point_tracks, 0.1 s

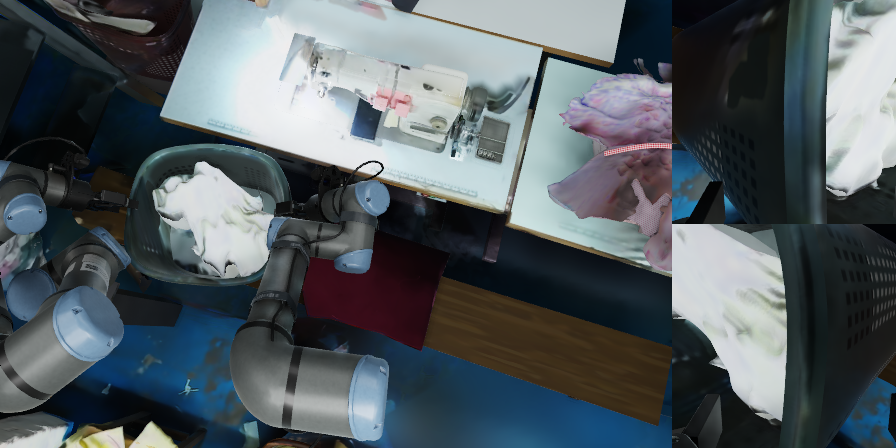R -117 -18 1325, -64 12 76, 76 17 62, 88. L -531 -42 1340, 64 19 74, 77 -8 -64, 87. Camera 2155, 0 -20 -98
0: (319.2, 210.3, 1.234)
1: (272.1, 213.1, 1.291)
2: (306.9, 220.6, 1.358)
10: (82.0, 196.7, 1.250)
11: (139.9, 205.2, 1.305)
12: (118.4, 209.6, 1.374)

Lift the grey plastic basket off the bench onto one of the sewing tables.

0: (317.2, 210.4, 1.237)
1: (270.1, 213.5, 1.294)
2: (304.9, 220.9, 1.361)
10: (83.6, 197.4, 1.253)
11: (141.4, 205.9, 1.308)
12: (119.8, 210.2, 1.377)
